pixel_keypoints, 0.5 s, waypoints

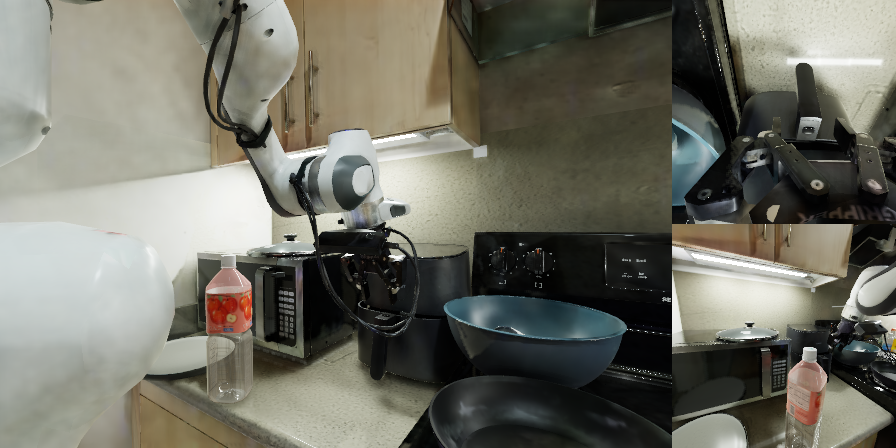R 92 154 688, 21 94 29, -82 1 57, 59. Camera 316, -1 -100 0

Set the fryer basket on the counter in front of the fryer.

R529538538556618528522611533
